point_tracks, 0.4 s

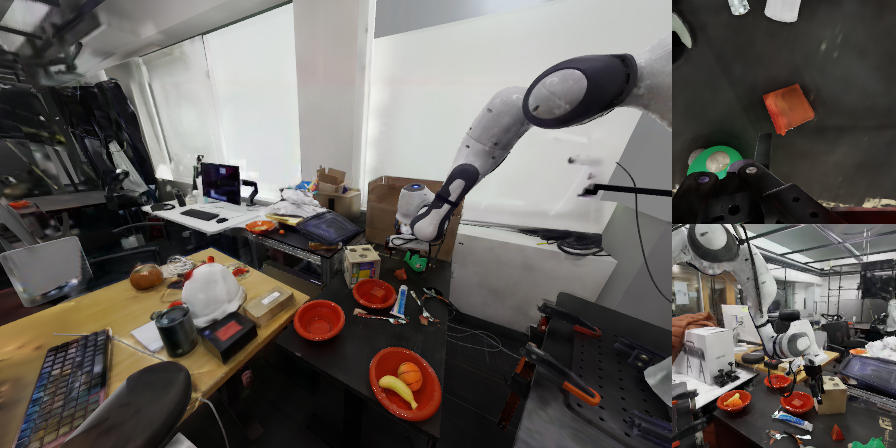R 280 145 913, 5 79 61, -97 -10 22, 78. Camera 616, 1 -93 -37
0: (404.1, 236.4, 0.840)
1: (412.0, 258.9, 0.902)
2: (388.6, 255.8, 0.924)

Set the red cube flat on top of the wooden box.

0: (396.6, 239.5, 0.793)
1: (406.4, 264.2, 0.846)
2: (383.6, 259.2, 0.881)
